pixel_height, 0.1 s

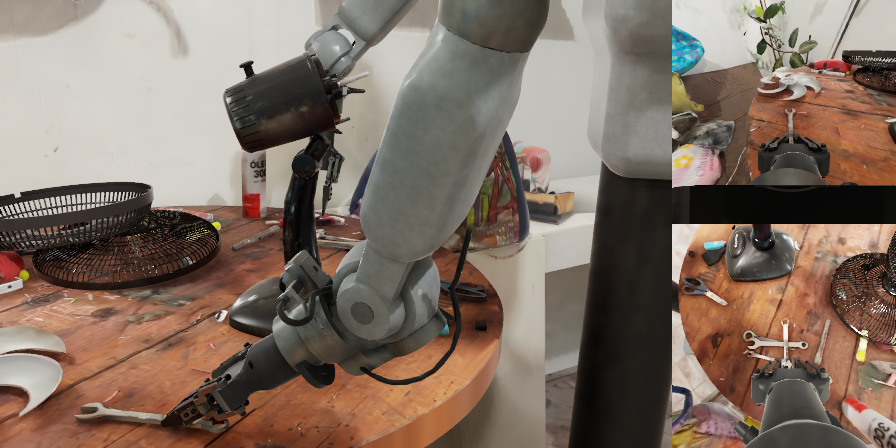R -34 348 1316, -6 97 -25, -98 -1 21, 26. L -170 400 644, -80 58 18, 22 0 97, 11. Camera 411, 0 28 96, 100 -1 0

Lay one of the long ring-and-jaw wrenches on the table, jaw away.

R316214053500500500501 L170418011500500500515
